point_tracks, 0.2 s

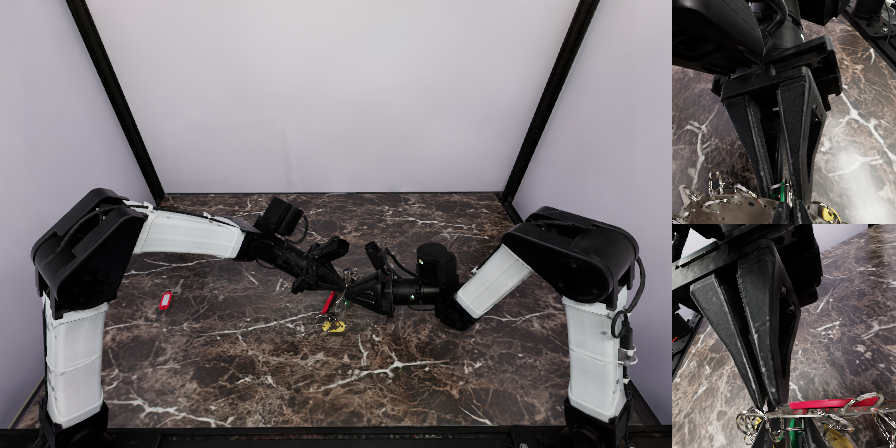R 33 148 720, -97 7 22, 19 -30 93, 19. L 7 130 709, 85 49 20, -18 63 -75, 2. Camera 656, 0 -76 -65
0: (408.5, 291.2, 0.694)
1: (350.1, 297.3, 0.702)
2: (352.7, 288.4, 0.738)
10: (289.6, 259.0, 0.685)
11: (338.4, 289.5, 0.700)
12: (340.2, 281.7, 0.717)

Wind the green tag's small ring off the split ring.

0: (409.1, 294.0, 0.689)
1: (350.5, 300.4, 0.697)
2: (352.8, 291.8, 0.732)
10: (288.9, 259.2, 0.686)
11: (337.7, 289.1, 0.703)
12: (339.2, 281.9, 0.719)
